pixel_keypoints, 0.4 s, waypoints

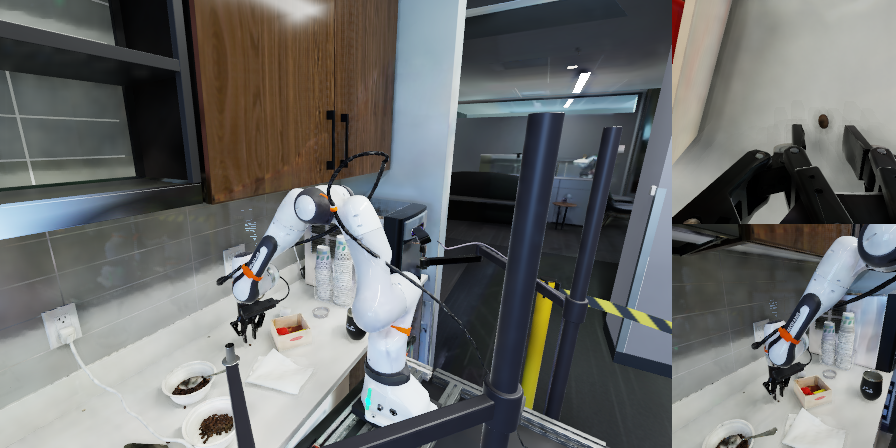R -335 442 1242, 0 97 25, -74 17 -65, 30. Camera 771, 0 -97 -25

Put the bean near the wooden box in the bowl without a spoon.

R412632498419671495409676501
